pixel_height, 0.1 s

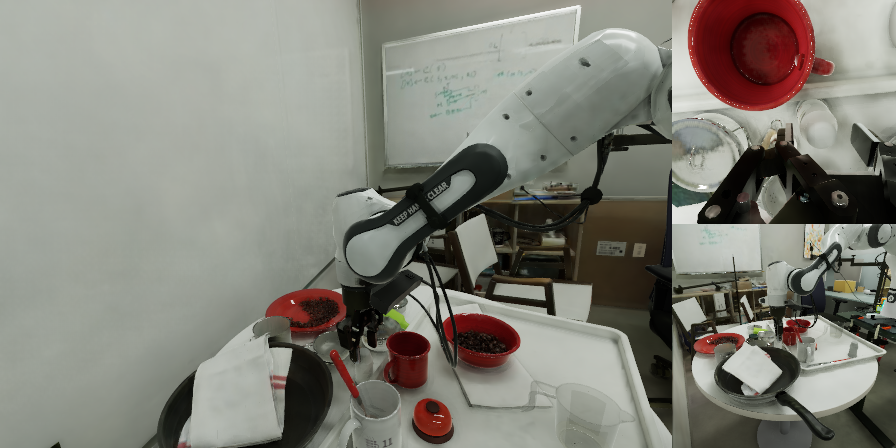R 29 423 567, 1 100 -1, -65 0 -76, 55. Camera 497, -2 24 97, 100 7 0

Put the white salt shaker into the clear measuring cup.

R363351072501500501460
